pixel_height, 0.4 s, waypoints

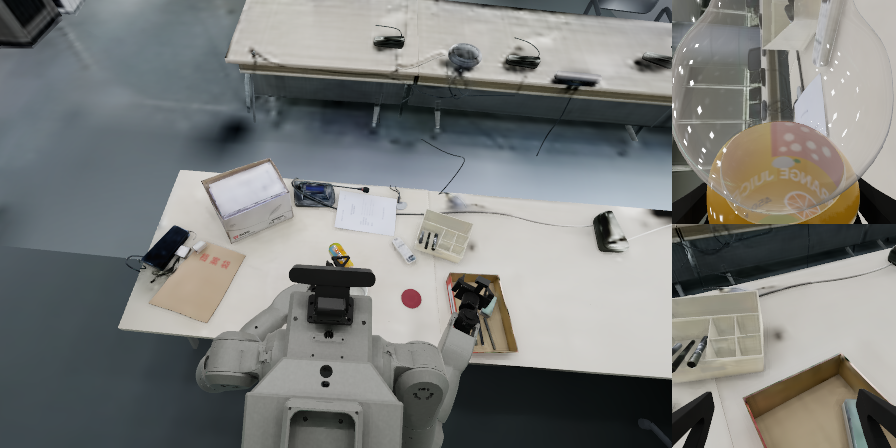R 558 1300 492, 44 38 81, 87 1 -49, 90. L 80 1435 631, 77 17 61, -8 98 -17, 62. Camera 1573, 2 87 50, 100 -2 0

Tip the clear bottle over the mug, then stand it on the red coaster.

R475283273500500500499 L347261142506500505484
